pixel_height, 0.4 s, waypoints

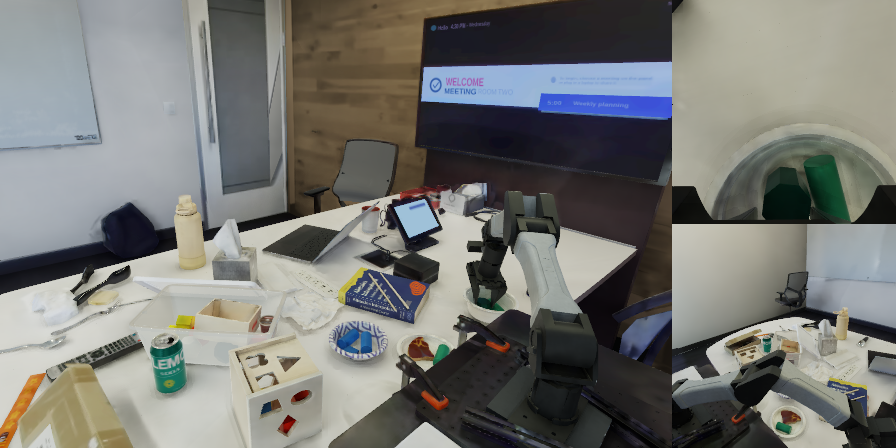R 455 599 999, 3 95 32, 100 0 -7, 46. Camera 642, 1 34 94, 100 -3 0

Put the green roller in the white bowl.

R485292088498493499501
